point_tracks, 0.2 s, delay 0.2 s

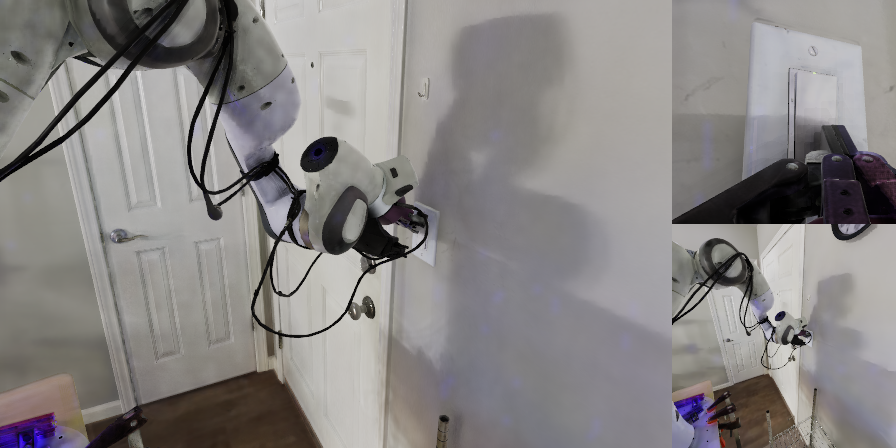R 169 6 917, 58 32 75, -72 -22 66, 0. Camera 525, -1 -94 -35
0: (387.8, 206.8, 0.827)
1: (419.5, 227.9, 0.910)
2: (411.5, 225.7, 0.923)

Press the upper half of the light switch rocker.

0: (367.1, 197.5, 0.790)
1: (409.8, 223.5, 0.860)
2: (386.0, 216.7, 0.900)
